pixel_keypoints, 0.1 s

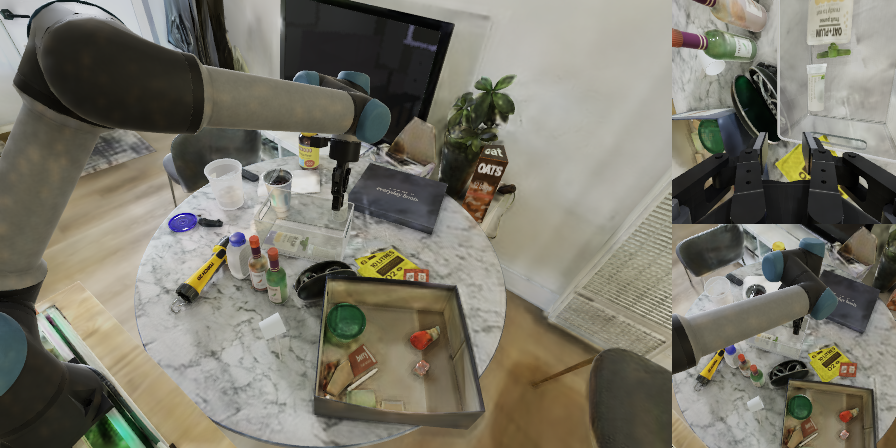R 5 -56 836, -13 94 30, 18 -28 94, 32. Camera 729, 4 -73 -68

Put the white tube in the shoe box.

R497428578491497573494490569
